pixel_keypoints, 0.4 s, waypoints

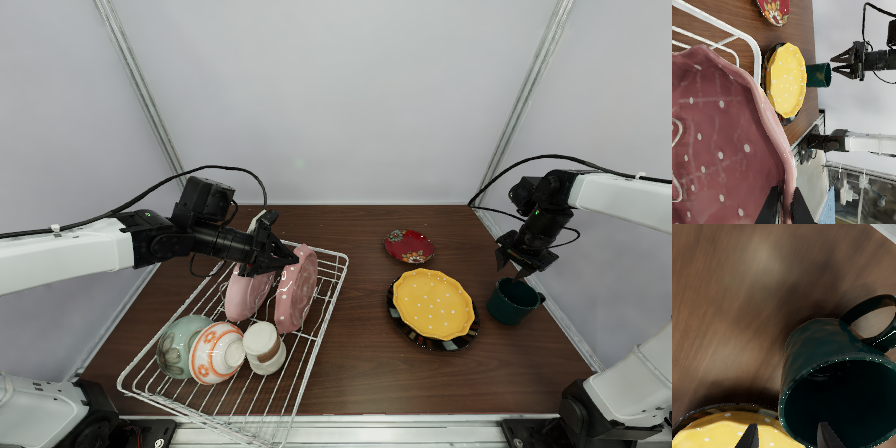R 417 117 592, -1 76 65, 51 56 -65, 33. L -89 73 493, 86 30 40, 50 -59 -63, 6. Camera 582, 0 -77 -63

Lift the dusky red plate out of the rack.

R698518500660560504683586496 L395527499459547501455554494
